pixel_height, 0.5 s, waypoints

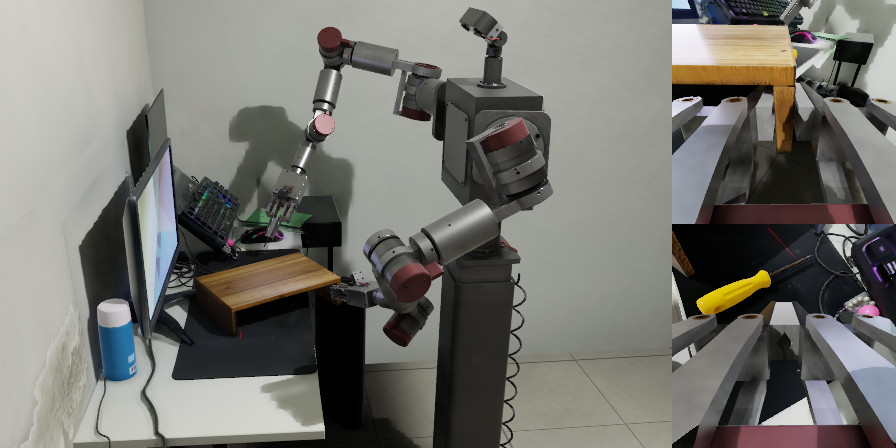R -192 774 2040, -36 70 -62, -93 -19 32, 0. L -7 815 1756, -55 26 80, 82 0 57, 13. Camera 856, 0 34 94, 100 0 0

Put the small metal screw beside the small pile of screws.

R267236065484524495500 L333287041500501499487
